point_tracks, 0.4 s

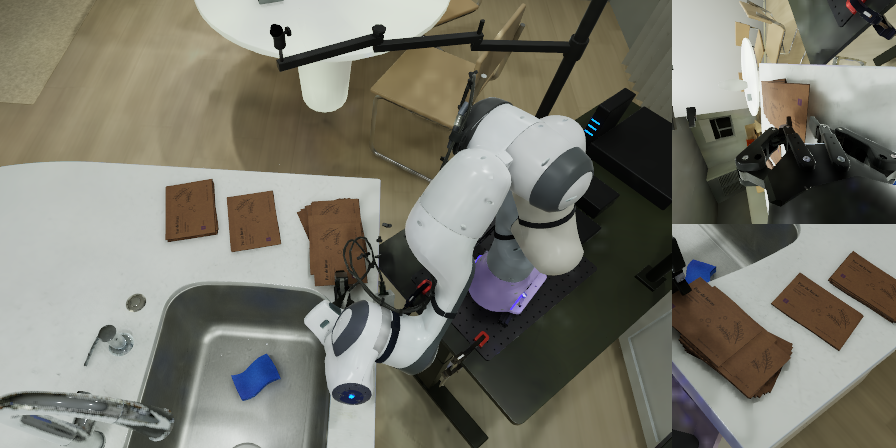R 11 135 1116, -5 -47 88, 3 88 47, 36. Camera 1039, 1 -55 -84
0: (343.8, 313.5, 1.011)
1: (340.3, 271.4, 1.103)
2: (341.0, 290.8, 1.130)

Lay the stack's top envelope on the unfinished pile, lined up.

0: (345.3, 311.0, 1.007)
1: (341.2, 276.1, 1.110)
2: (341.4, 283.2, 1.119)
